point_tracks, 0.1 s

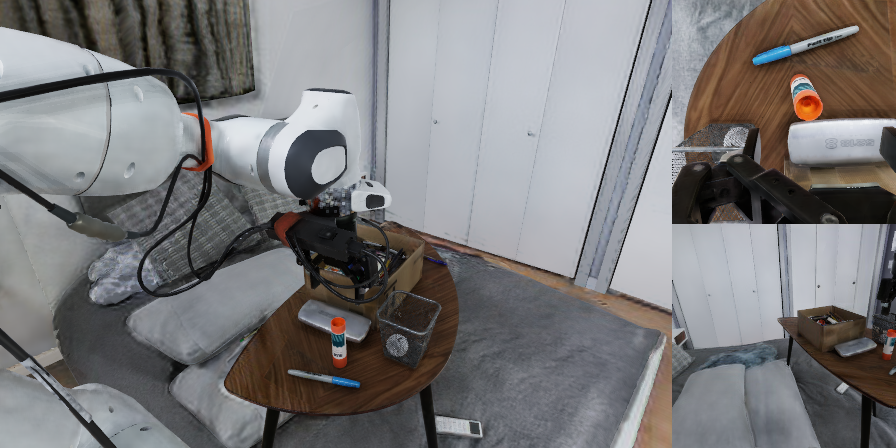R 2 125 703, 3 90 44, -84 -21 50, 88. Camera 592, -4 -89 -45
0: (334.6, 234.9, 0.650)
1: (363.9, 304.5, 0.676)
2: (312.2, 286.0, 0.730)

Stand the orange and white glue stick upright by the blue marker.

done
